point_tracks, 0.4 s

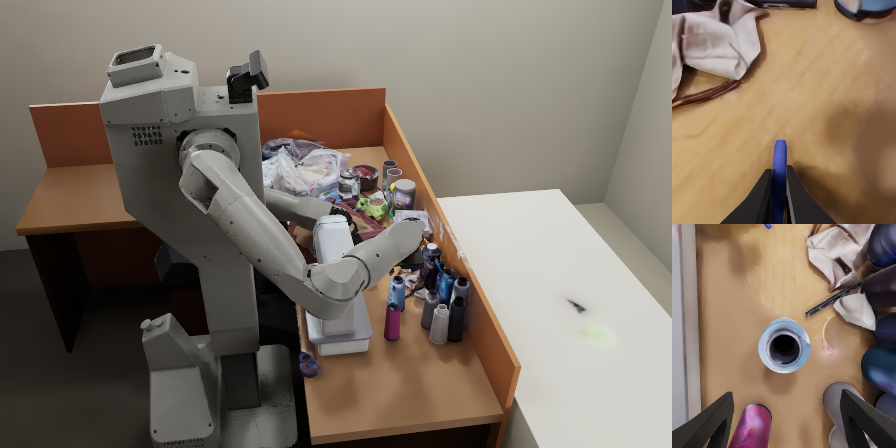R 202 144 1838, -4 57 82, 99 -8 11, 66. L 134 165 2097, 55 83 -4, -70 43 -57, 10. Camera 1334, 0 -83 -56
0: (407.0, 249.7, 1.740)
1: (387.8, 271.9, 1.834)
2: (415.1, 269.3, 1.843)
10: (355.2, 242.4, 2.102)
11: (371.2, 272.9, 2.089)
12: (376.8, 268.9, 2.105)

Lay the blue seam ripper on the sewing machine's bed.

0: (407.0, 249.7, 1.740)
1: (387.6, 271.9, 1.834)
2: (415.2, 269.3, 1.843)
10: (354.4, 243.2, 2.101)
11: (370.9, 273.2, 2.089)
12: (374.7, 270.6, 2.101)
